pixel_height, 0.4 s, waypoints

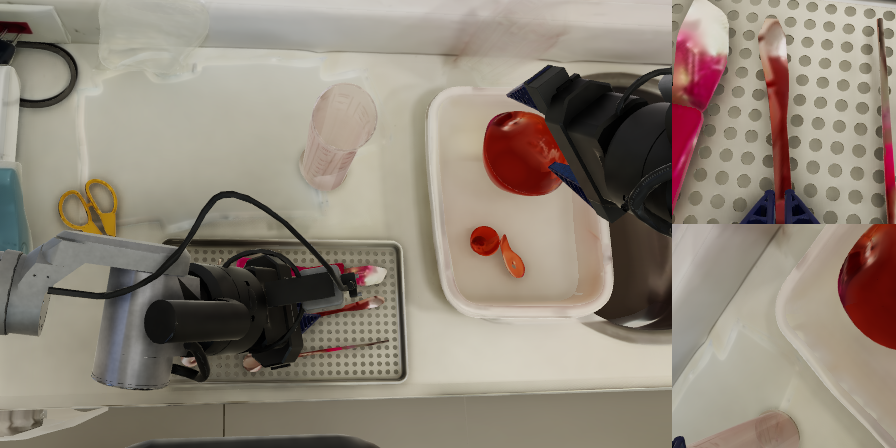R 281 595 272, -12 82 56, 63 50 -59, 91. L 82 823 120, 65 75 12, 18 0 -98, 7. Camera 837, 13 95 27, 99 -13 0

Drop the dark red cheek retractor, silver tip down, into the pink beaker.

R538131242500500500501 L320306035498498501493
